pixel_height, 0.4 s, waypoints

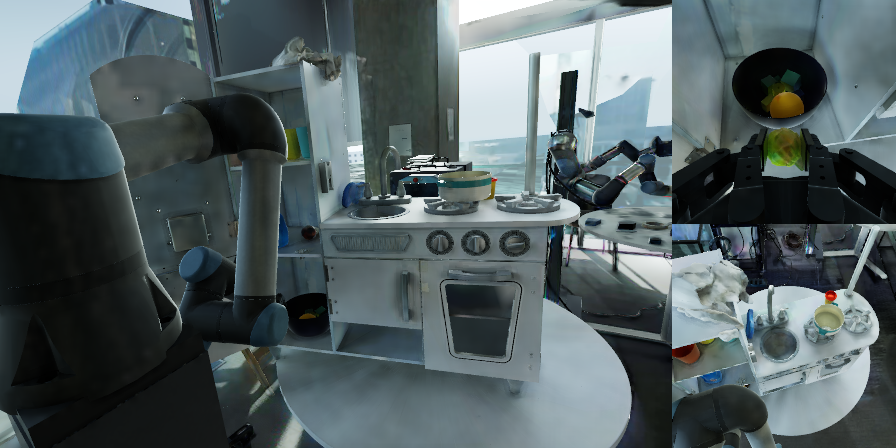R -203 407 804, 33 69 65, 89 0 -46, 28. Camera 646, -2 24 97, 100 10 0

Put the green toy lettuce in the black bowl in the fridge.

R297300187529497486472
